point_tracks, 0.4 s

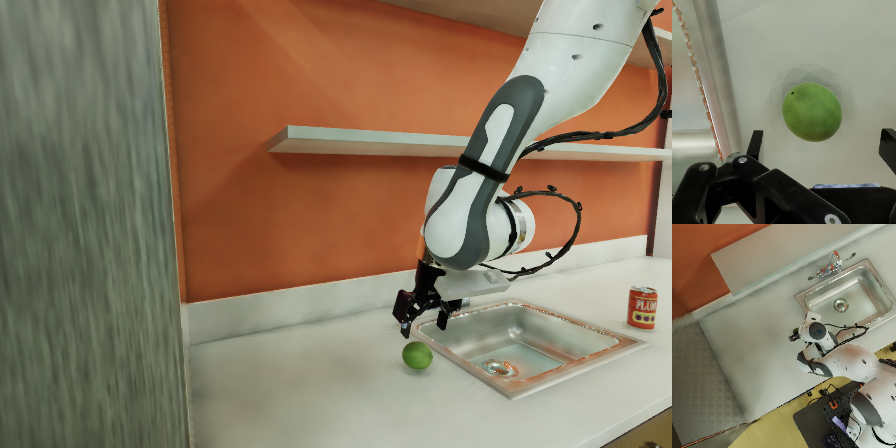R 179 223 694, -8 93 36, -92 7 -39, 83. Camera 396, -2 -99 -12
0: (433.8, 281.5, 0.652)
1: (442.8, 327.6, 0.715)
2: (402.0, 337.3, 0.674)

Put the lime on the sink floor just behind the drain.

0: (431.7, 292.1, 0.660)
1: (440.9, 336.7, 0.723)
2: (400.2, 346.9, 0.682)
